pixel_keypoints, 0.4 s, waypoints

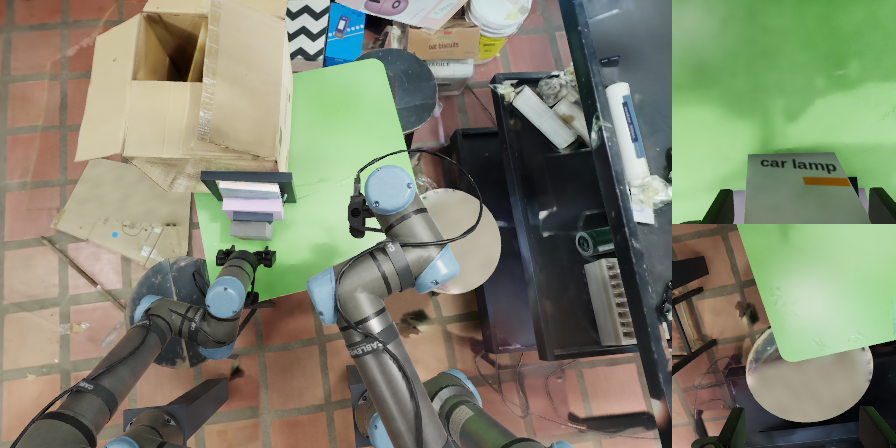R 149 14 917, 21 21 96, 3 -98 20, 75. L -236 69 1157, -3 -26 96, -100 -3 -4, 87. Camera 1270, 5 -21 -98

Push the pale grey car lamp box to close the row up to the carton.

done
